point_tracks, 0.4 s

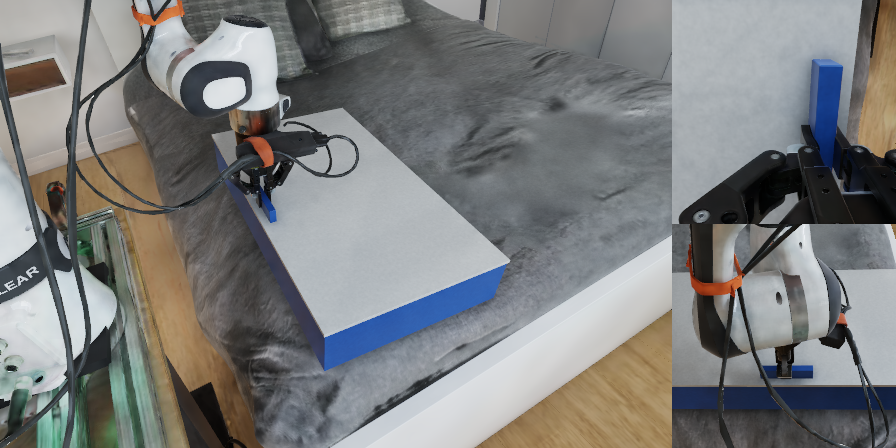R -147 -50 889, -2 75 66, -89 28 -35, 16. Camera 682, -11 -75 -65
0: (258.0, 148.0, 0.811)
1: (271.8, 197.1, 0.895)
2: (255.1, 201.6, 0.883)

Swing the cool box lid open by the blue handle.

0: (269.7, 119.2, 0.786)
1: (269.9, 175.9, 0.861)
2: (260.2, 176.9, 0.852)
